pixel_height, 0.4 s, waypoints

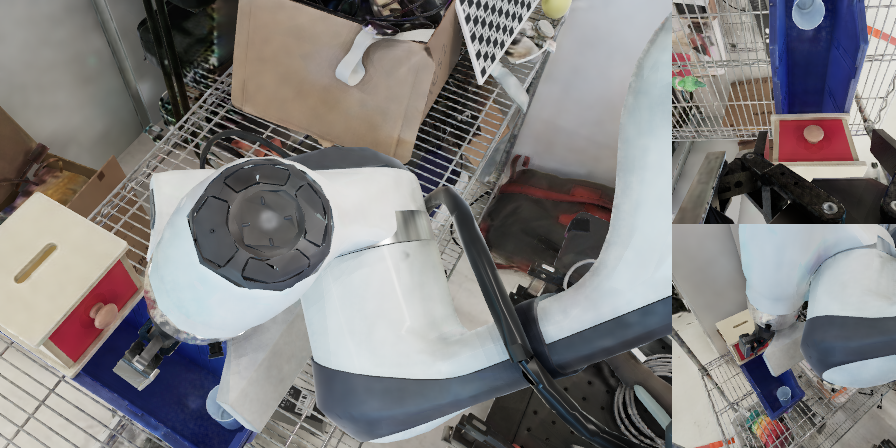R -164 558 243, -38 89 24, -52 1 -85, 88. Camera 847, 0 84 54, 100 0 0

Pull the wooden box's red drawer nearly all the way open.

R150323277500499503500
